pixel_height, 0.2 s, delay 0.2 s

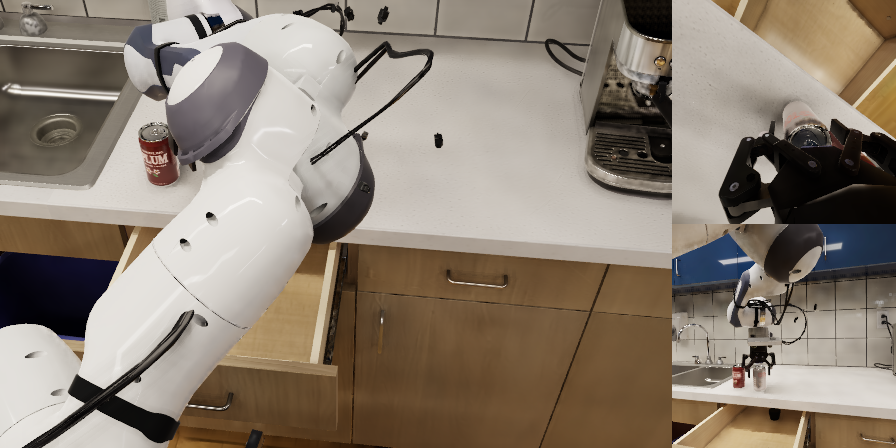R -201 812 985, 0 100 0, -88 0 -48, 86. Camera 1062, 0 70 71, 100 0 0

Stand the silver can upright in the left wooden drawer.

R218160252500500500500
